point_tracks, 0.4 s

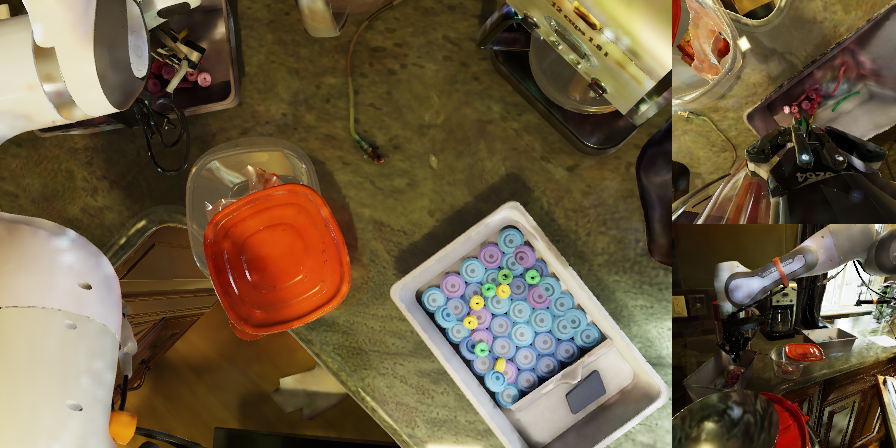R -192 -201 977, 15 9 98, -87 -46 17, 13. Camera 999, -16 -5 -99
0: (135.6, 21.7, 0.859)
1: (186.6, 60.9, 0.974)
2: (163.5, 49.3, 0.980)

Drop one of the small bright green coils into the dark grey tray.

0: (135.4, 20.1, 0.880)
1: (194.0, 60.3, 0.993)
2: (155.1, 40.8, 1.003)
